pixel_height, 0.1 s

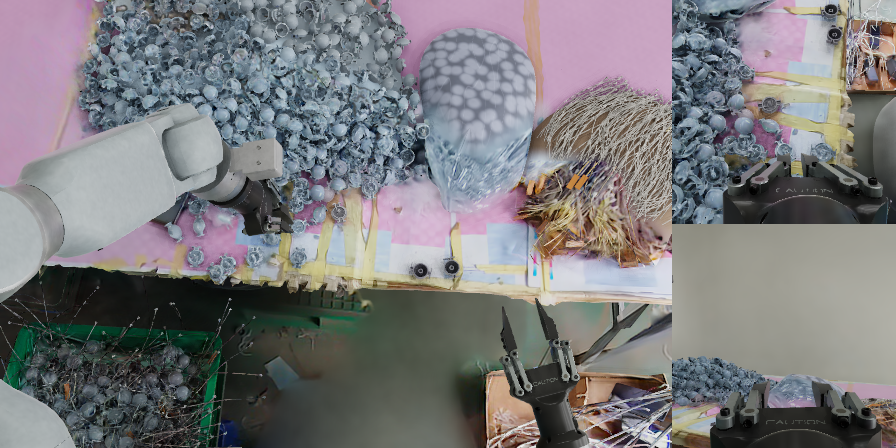R 254 1066 282, -25 -17 95, 97 -5 25, 47. L -69 1104 420, 38 93 2, 4 0 -100, 13. Camera 1156, 0 93 36, 100 0 0

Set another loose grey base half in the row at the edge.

R522310090500500500501 L286221050500508500501
